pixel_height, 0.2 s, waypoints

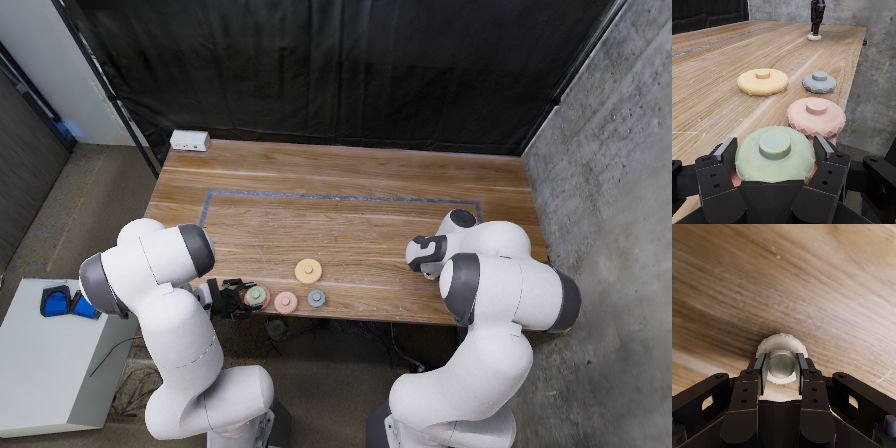R 356 1178 538, 0 100 0, -92 0 -39, 25. L -232 1183 441, 84 40 36, 39 0 -92, 65. Camera 1215, 2 86 52, 100 -2 0

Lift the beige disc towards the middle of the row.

R433269037500500500475 L256296029499500500466
